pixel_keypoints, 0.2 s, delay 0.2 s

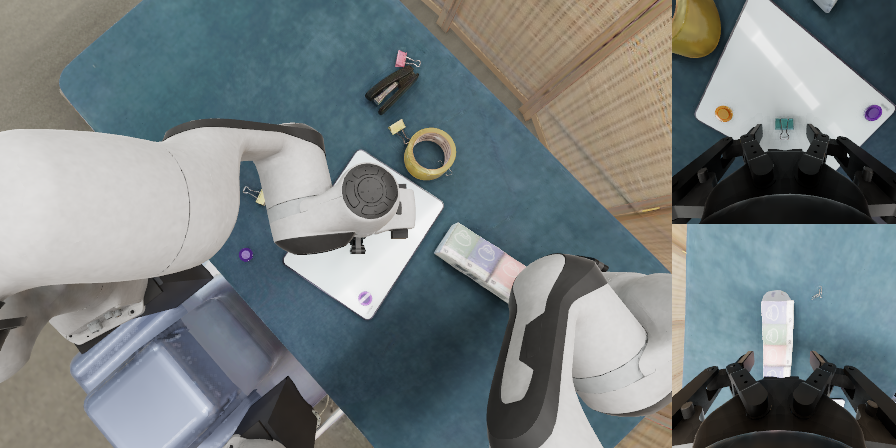R 371 125 695, 0 10 99, -53 85 -9, 85. L 39 -4 805, -1 11 99, 1 99 -11, 68. Camera 841, 0 -11 -99

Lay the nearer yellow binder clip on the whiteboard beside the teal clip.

R753616500725566500694647500 L525478420521533430520451434
